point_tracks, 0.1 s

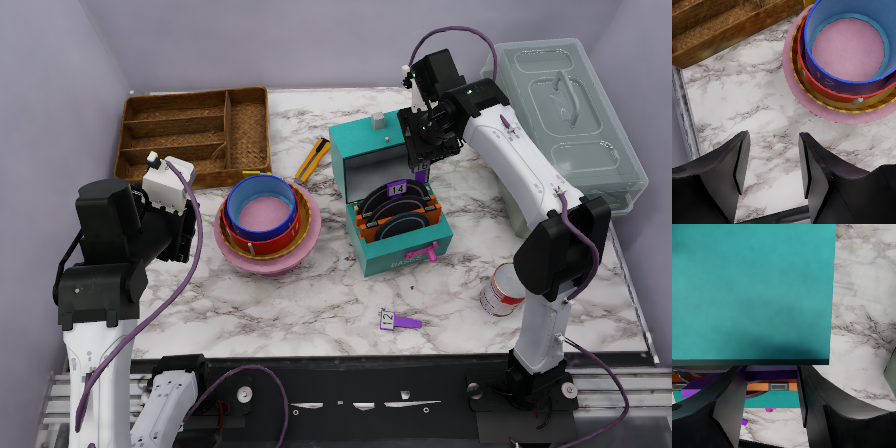R 165 -131 938, -15 4 99, 95 -26 16, 37. L -259 1 780, 15 -43 89, 95 32 0, 39. Camera 956, -1 -48 -88
0: (443.1, 144.7, 0.820)
1: (406.7, 160.8, 0.934)
2: (433.9, 153.8, 0.943)
10: (139.0, 261.5, 0.673)
11: (193.9, 230.1, 0.780)
12: (159.9, 218.6, 0.780)

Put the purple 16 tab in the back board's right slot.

0: (445.4, 143.9, 0.811)
1: (418.1, 154.9, 0.928)
2: (427.7, 152.3, 0.931)
10: (129.6, 256.2, 0.672)
11: (173.7, 230.4, 0.788)
12: (136.9, 232.2, 0.785)
